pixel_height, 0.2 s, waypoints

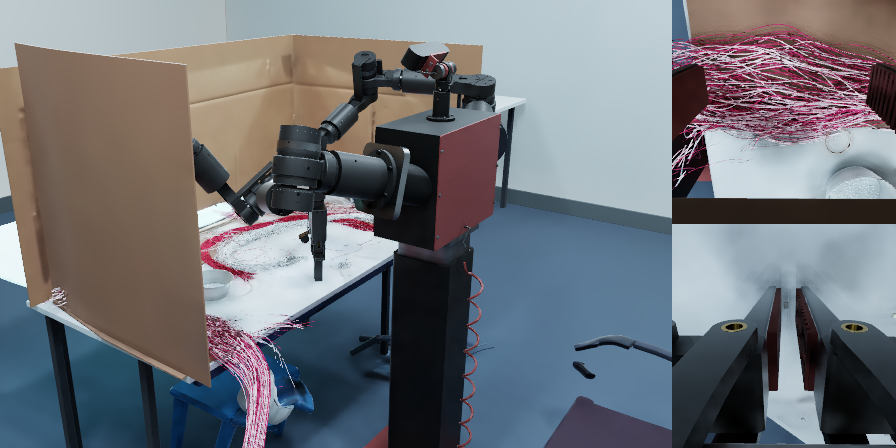R -53 832 1845, 0 100 0, -15 0 99, 9. L -388 655 1479, -1 100 -3, -82 1 58, 86. Camera 848, 0 34 94, 100 0 0

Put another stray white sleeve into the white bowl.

R318275016500500500491 L171270193
